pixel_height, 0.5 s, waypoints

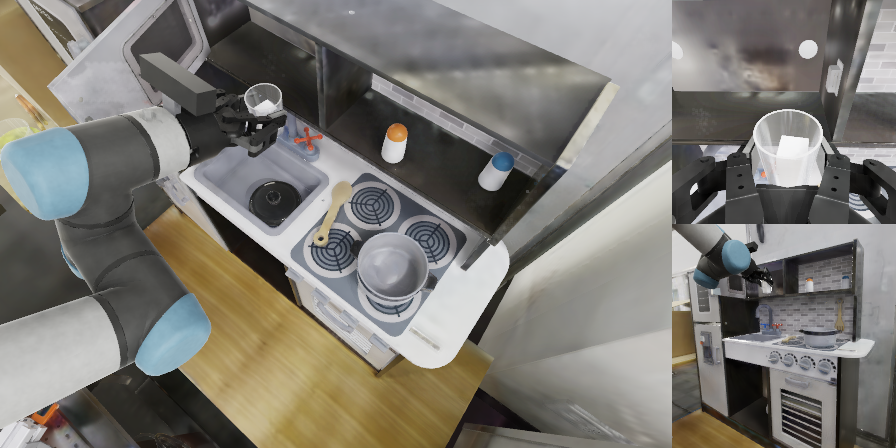R -105 396 392, 56 42 71, 78 0 -62, 47. Camera 914, 0 89 46, 100 0 0

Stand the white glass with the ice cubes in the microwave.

R296062522500501500460
